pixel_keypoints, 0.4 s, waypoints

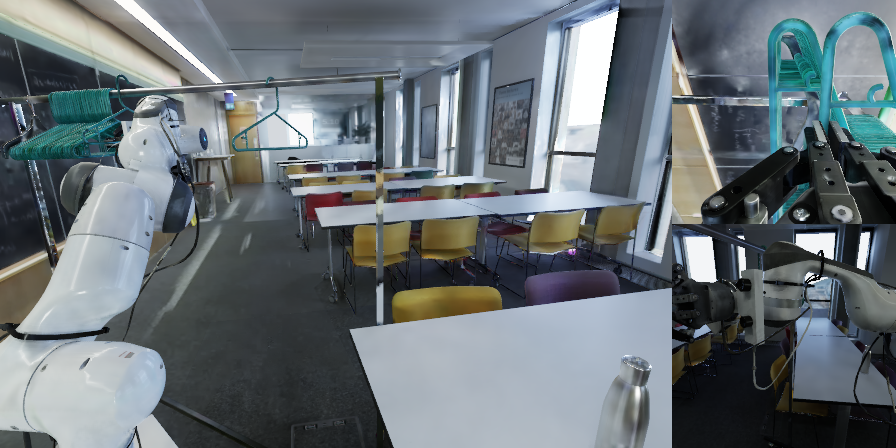R -750 -268 1086, -99 0 16, -4 -97 -26, 8. Camera 670, -4 -97 -25

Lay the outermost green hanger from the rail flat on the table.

R290380401257390407255380409
